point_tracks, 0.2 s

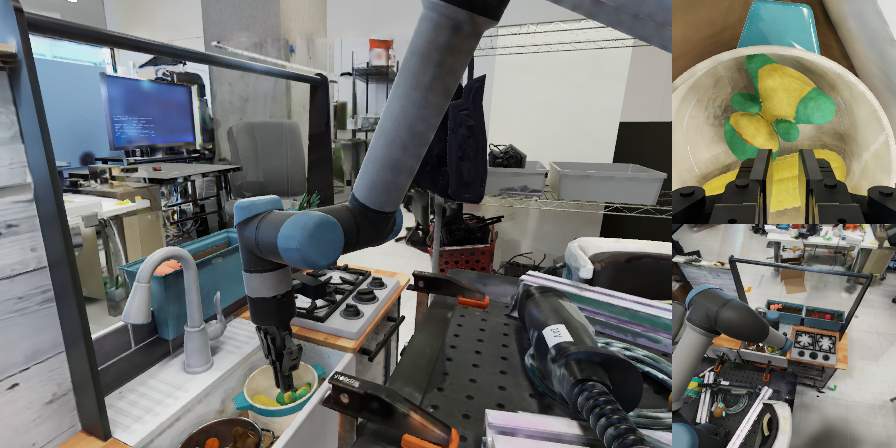R -88 257 650, 11 98 17, 56 8 -83, 14. Camera 502, 0 -97 -25
0: (273.2, 310.2, 0.630)
1: (278.8, 373.9, 0.664)
2: (288.0, 382.1, 0.636)

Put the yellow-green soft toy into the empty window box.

0: (273.2, 310.8, 0.627)
1: (272.2, 370.3, 0.676)
2: (291.8, 386.6, 0.623)
